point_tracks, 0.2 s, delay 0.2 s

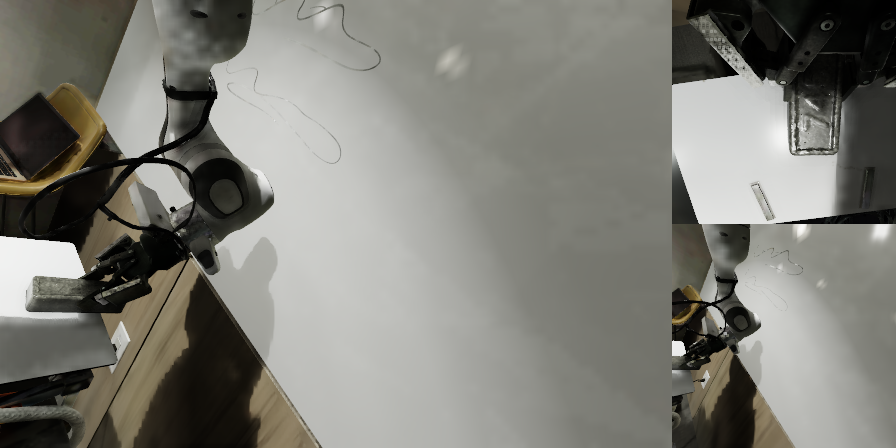R -410 112 533, -80 53 -27, 57 54 -62, 49. Camera 511, 53 -81 -24
0: (155.1, 251.7, 0.565)
1: (83.3, 278.9, 0.555)
2: (87.0, 307.3, 0.511)

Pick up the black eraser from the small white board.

0: (155.2, 251.9, 0.566)
1: (84.3, 286.7, 0.542)
2: (85.8, 298.6, 0.524)
